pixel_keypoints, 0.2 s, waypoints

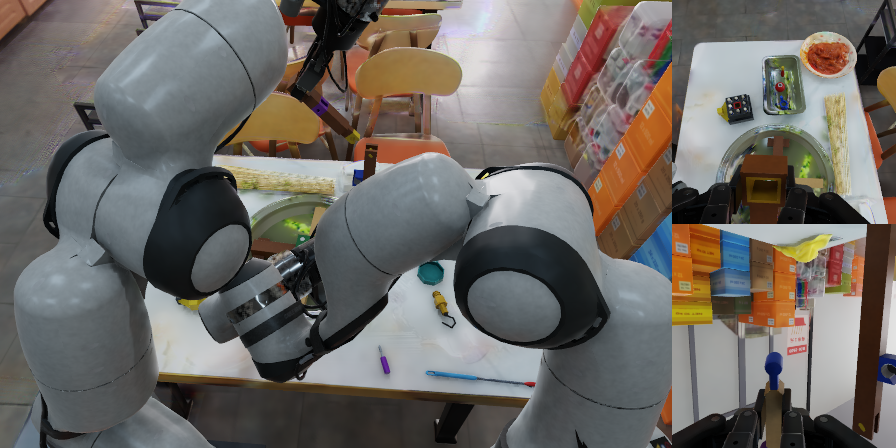R 76 0 840, 80 -46 39, -60 -62 51, 16. L -63 -244 779, -49 48 72, 16 -77 62, 37. Camera 952, 0 -63 -78

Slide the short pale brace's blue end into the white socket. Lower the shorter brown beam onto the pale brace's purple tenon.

R489555514536499519528493511 L498214500466291486463300515
